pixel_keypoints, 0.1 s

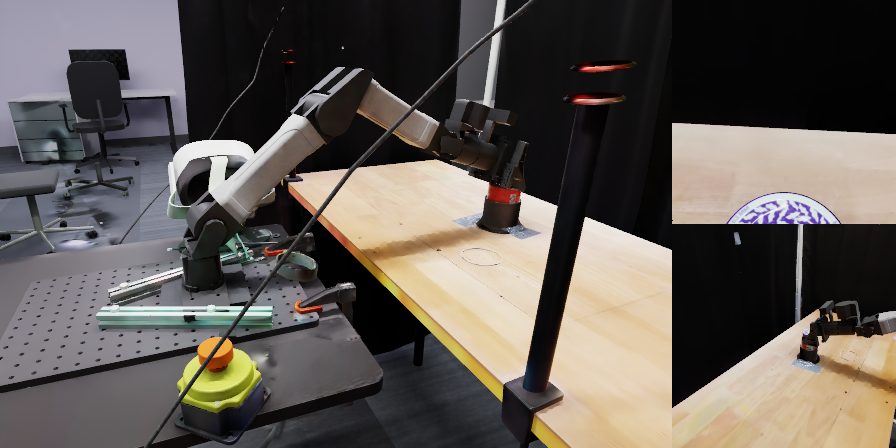R 390 -90 1033, 85 13 51, 45 32 -83, 73. Camera 398, 0 -93 -37

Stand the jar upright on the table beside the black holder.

R633428503654436503686452503
